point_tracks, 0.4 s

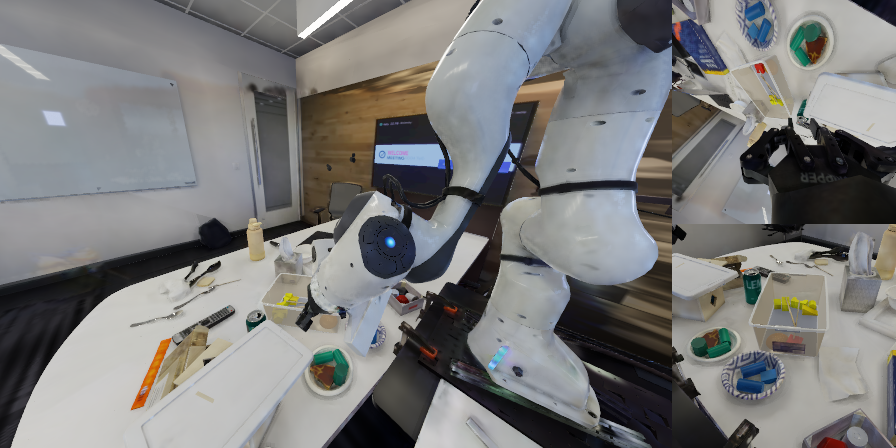R -61 201 476, -34 53 78, -51 59 -62, 35. Camera 649, 3 -94 -34
0: (325.7, 294.1, 0.382)
1: (317.6, 296.7, 0.493)
2: (304.2, 316.1, 0.459)

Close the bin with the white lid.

0: (322.2, 329.6, 0.342)
1: (304.1, 317.1, 0.451)
2: (295.6, 344.3, 0.419)
